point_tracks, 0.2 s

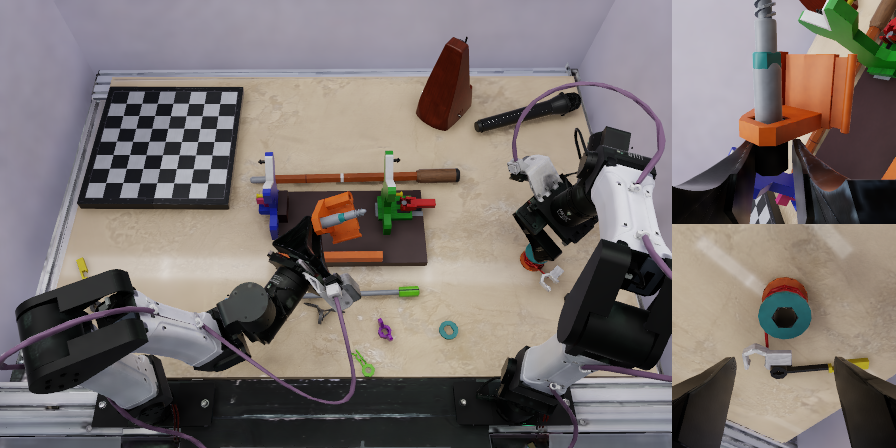R 384 31 959, -16 29 94, 76 -57 30, 73. L -39 8 888, 56 -77 32, 50 62 61, 25. Camera 957, -1 -48 -88
0: (592.7, 221.7, 0.846)
1: (534.4, 256.6, 0.945)
2: (568.0, 226.3, 0.974)
10: (268.9, 287.7, 0.849)
11: (319.3, 237.2, 0.901)
12: (305.0, 220.6, 0.874)

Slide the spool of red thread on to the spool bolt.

0: (588.7, 222.9, 0.855)
1: (531.0, 257.3, 0.954)
2: (564.7, 227.1, 0.982)
10: (268.8, 287.6, 0.849)
11: (317.5, 235.1, 0.898)
12: (307.0, 222.9, 0.878)
